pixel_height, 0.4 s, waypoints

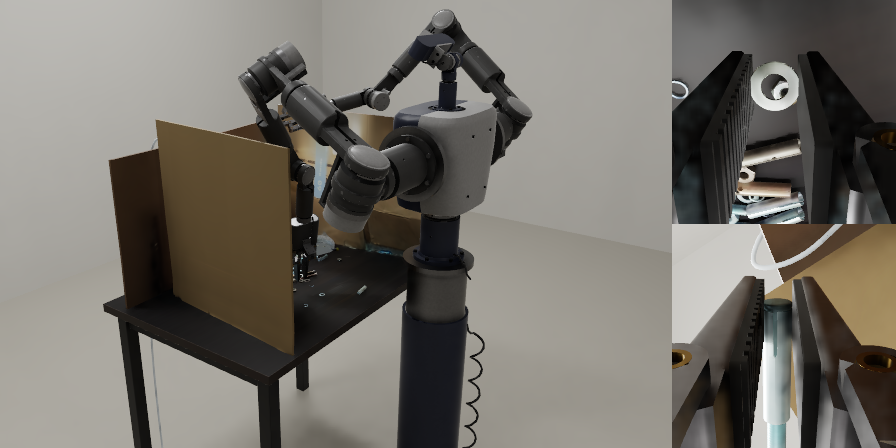R -199 391 1949, -91 20 -36, 35 83 -43, 10. L -104 796 1749, -7 97 23, -84 6 -54, 15. Camera 870, 0 34 94, 100 0 0

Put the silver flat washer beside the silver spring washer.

R270125478500501500490 L312298018487505497497
